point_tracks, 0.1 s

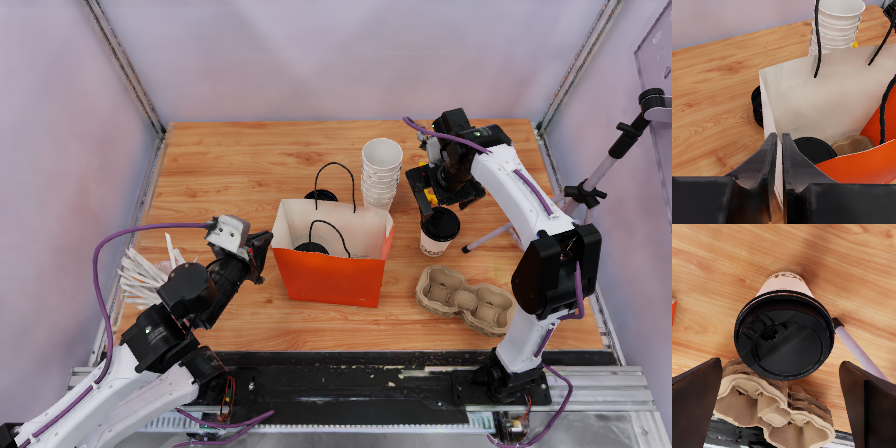R 236 -34 934, -8 28 96, 94 -29 16, 85. L -128 22 764, 44 -74 50, 90 35 -27, 3. Camera 945, -2 -52 -85
0: (461.8, 189.5, 0.819)
1: (420.7, 215.5, 0.926)
2: (463.4, 201.9, 0.943)
10: (228.1, 290.2, 0.704)
11: (271.3, 238.3, 0.761)
12: (260.4, 233.8, 0.768)

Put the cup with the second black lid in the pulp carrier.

0: (462.1, 190.4, 0.820)
1: (421.0, 216.3, 0.927)
2: (463.8, 202.7, 0.944)
10: (228.3, 291.5, 0.708)
11: (271.9, 241.2, 0.768)
12: (261.2, 236.5, 0.774)
